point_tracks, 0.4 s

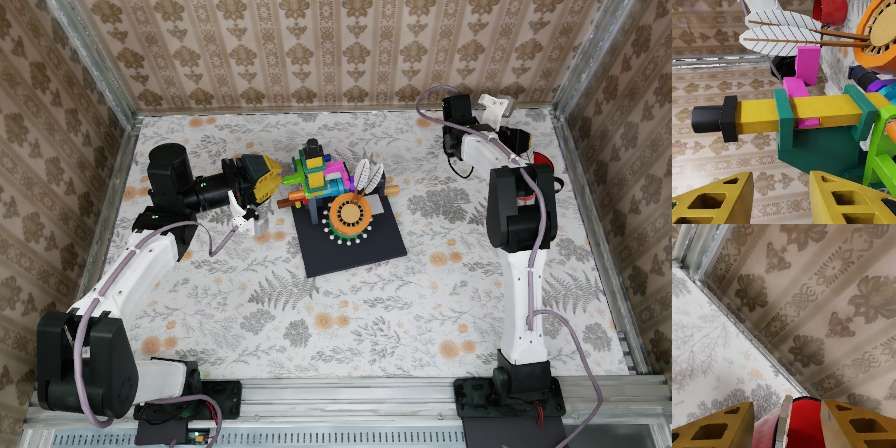R 418 -191 1073, 92 -12 36, 38 27 -89, 33. L -109 -89 847, 90 -30 32, -11 55 83, 26. Camera 965, -2 -50 -87
0: (477.5, 142.6, 1.030)
1: (512.4, 138.3, 1.097)
2: (529.3, 140.8, 1.050)
10: (208.9, 192.9, 0.809)
11: (275.0, 182.5, 0.866)
12: (275.2, 166.1, 0.828)

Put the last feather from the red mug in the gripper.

0: (477.8, 140.9, 1.027)
1: (513.5, 136.7, 1.092)
2: (528.9, 139.0, 1.050)
10: (208.8, 192.9, 0.808)
11: (274.9, 182.4, 0.866)
12: (275.1, 166.1, 0.828)
